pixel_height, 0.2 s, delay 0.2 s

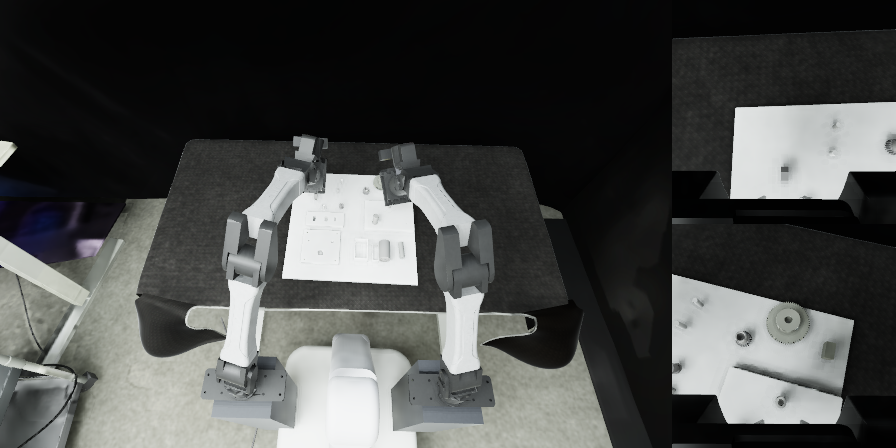R 167 897 621, -11 84 53, 98 0 20, 33. L -73 890 661, 8 80 60, 99 -2 -10, 35. Camera 969, 0 85 52, 100 1 0

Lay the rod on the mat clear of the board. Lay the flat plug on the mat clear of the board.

R393203073500500500501 L315195060495499502499
